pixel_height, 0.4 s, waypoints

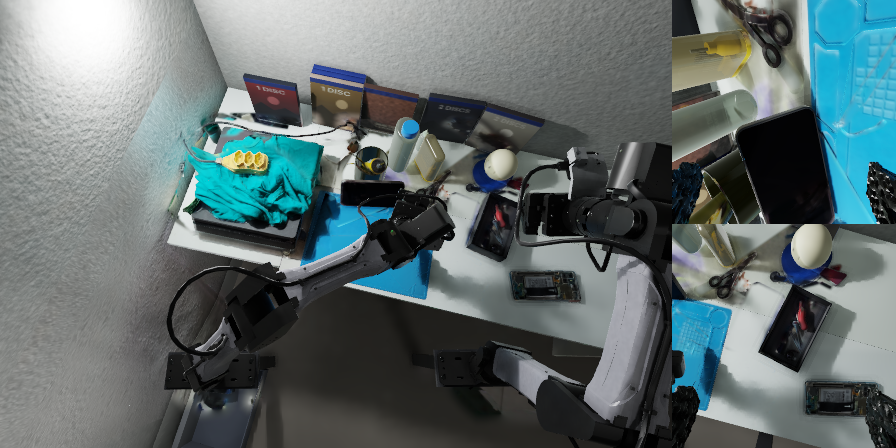R 369 605 234, 1 89 45, 100 -1 1, 94. L 151 804 307, 17 72 67, -27 69 -67, 94. Camera 903, -1 95 33, 100 1 0

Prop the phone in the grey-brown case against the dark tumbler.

done
